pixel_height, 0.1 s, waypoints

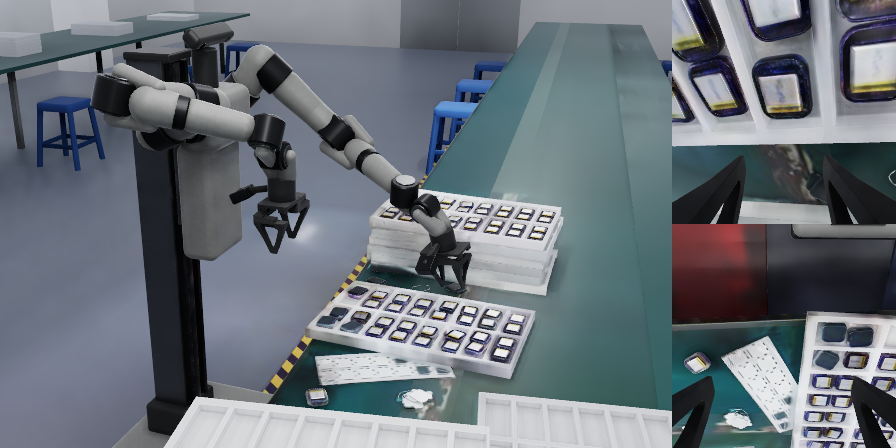R -108 589 1518, 0 100 -1, 35 1 94, 89. L 270 760 1690, 24 97 1, -80 19 56, 49. Camera 828, 0 34 94, 100 0 0

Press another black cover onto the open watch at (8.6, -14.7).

R283240239501500500500 L451275074508511501502
